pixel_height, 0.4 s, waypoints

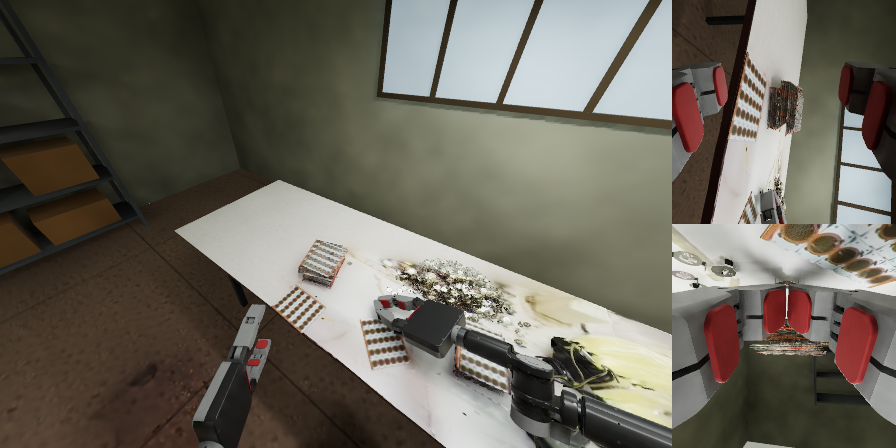R 142 693 458, -60 46 65, -74 -4 -67, 9. L -210 618 333, 3 25 97, 3 -97 25, 106. Base. Camera 713, 0 61 79, 100 0 0

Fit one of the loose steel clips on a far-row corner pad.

R374303020501490500499 L261327095 B500500500
